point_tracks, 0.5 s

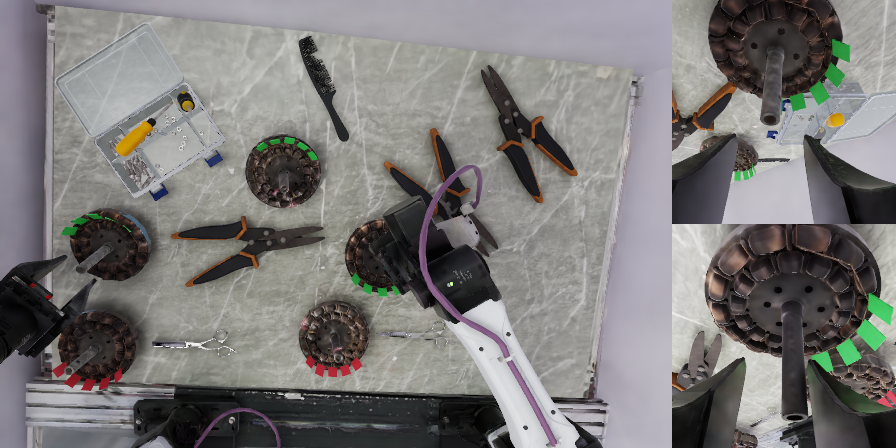R 85 59 723, -9 -10 99, 54 83 13, 46. L -406 80 628, -3 -32 95, -67 -69 -25, 50. Camera 804, 8 11 -99
0: (401.3, 272.1, 0.604)
1: (374.4, 242.0, 0.718)
2: (394.2, 272.5, 0.727)
10: (15.4, 318.0, 0.514)
11: (51.9, 261.0, 0.619)
12: (90.2, 291.3, 0.637)

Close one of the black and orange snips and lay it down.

0: (412.0, 282.5, 0.578)
1: (382.1, 249.2, 0.692)
2: (403.1, 281.0, 0.701)
10: (15.3, 318.0, 0.514)
11: (51.7, 260.8, 0.619)
12: (90.1, 291.2, 0.637)
